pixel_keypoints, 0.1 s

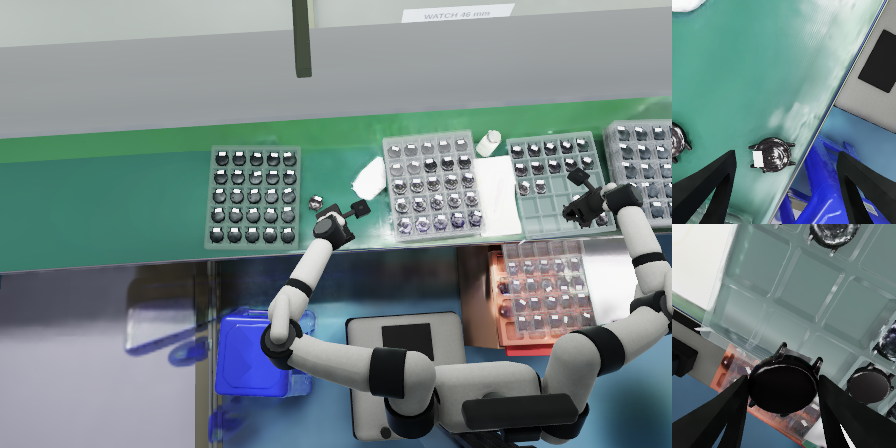R 696 -36 1326, -24 23 94, 83 -46 33, 45. L 12 17 1320, 23 16 96, 46 85 -25, 68. Camera 1391, 0 -23 -97

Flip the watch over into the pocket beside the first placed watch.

R763471516732494522746481513 L493499512503533513487492512
